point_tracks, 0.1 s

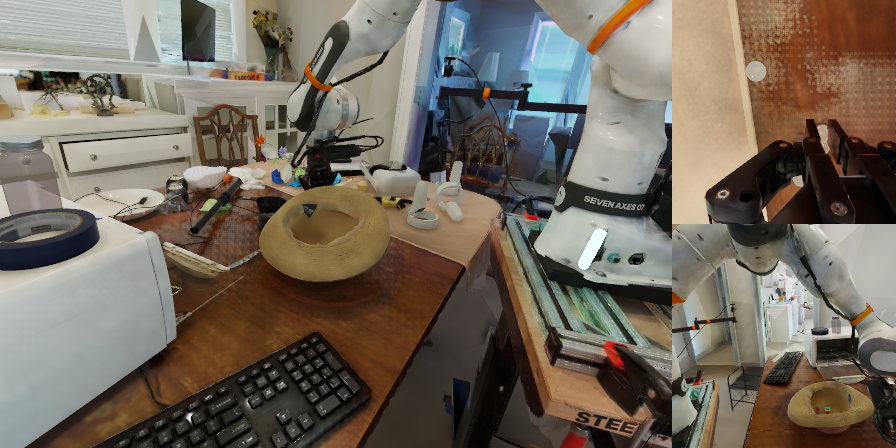R -57 -70 1015, -5 92 38, -73 22 -64, 16. Camera 414, 7 -91 -42
0: (318.6, 161.6, 0.969)
1: (321.7, 199.8, 1.027)
2: (312.7, 202.0, 1.004)

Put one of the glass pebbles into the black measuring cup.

0: (302.1, 153.3, 0.959)
1: (304.5, 192.8, 1.013)
2: (298.6, 193.7, 1.002)
